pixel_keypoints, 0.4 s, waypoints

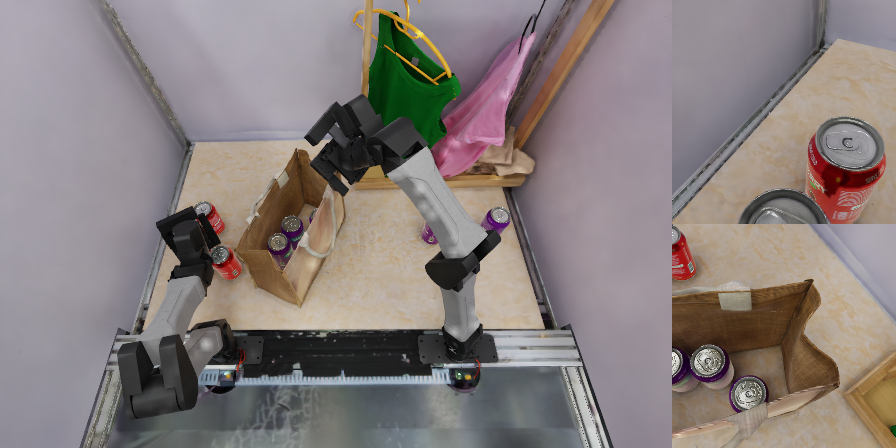R 20 -112 787, -44 -2 90, 57 -78 27, 74. L -402 43 963, -48 -44 76, 85 -46 27, 63. Camera 942, -3 -50 -86

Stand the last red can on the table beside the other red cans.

R536419500497451500519407500 L368555505374514503352529510
